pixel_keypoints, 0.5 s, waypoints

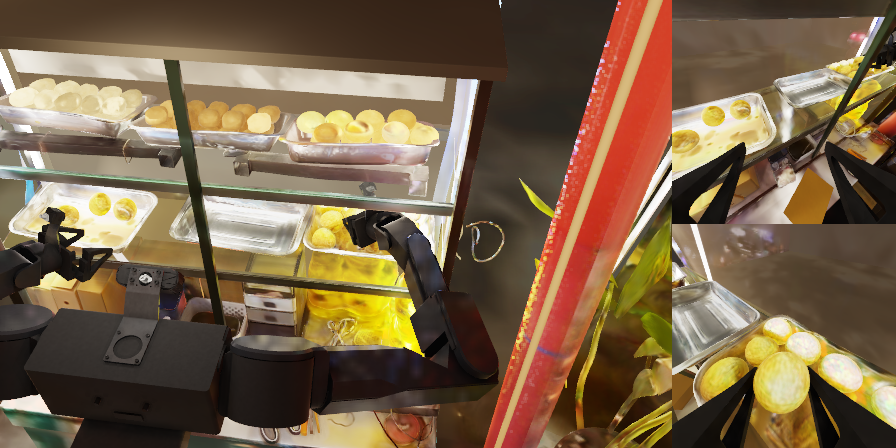R 46 -14 1424, -47 -21 85, 85 -37 38, 54. L -501 40 1291, 56 -26 78, 80 41 -44, 89. Camera 1036, 0 -73 -69

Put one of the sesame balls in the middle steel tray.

R519517500479483489505467485 L204555499276547498242512500
